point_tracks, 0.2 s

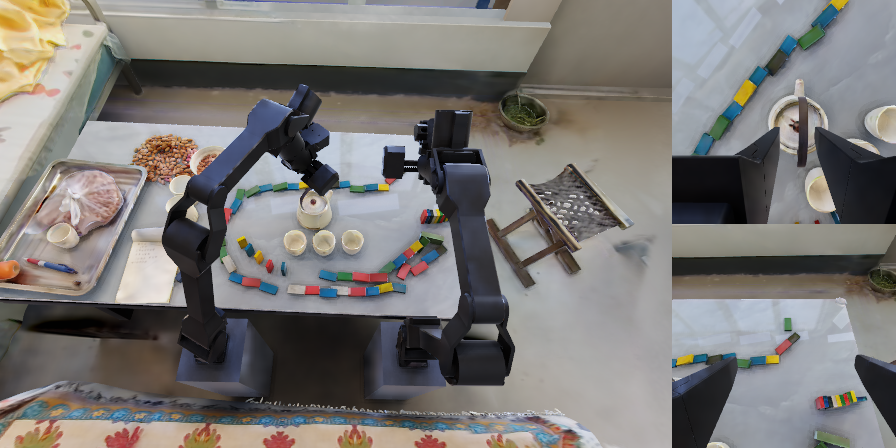R 184 -141 747, 0 -34 94, 100 3 1, 86. L -63 -118 845, 21 29 93, 71 62 -35, 26. Camera 845, 2 -50 -87
0: (437.4, 168.7, 0.634)
1: (397.3, 157.3, 0.746)
2: (446.6, 158.9, 0.748)
10: (293.7, 151.6, 0.733)
11: (316.3, 180.8, 0.837)
12: (303.4, 170.0, 0.853)

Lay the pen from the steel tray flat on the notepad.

0: (437.4, 168.7, 0.634)
1: (397.3, 157.3, 0.746)
2: (446.6, 158.8, 0.747)
10: (279.0, 146.5, 0.747)
11: (302.2, 174.4, 0.853)
12: (288.4, 165.4, 0.867)
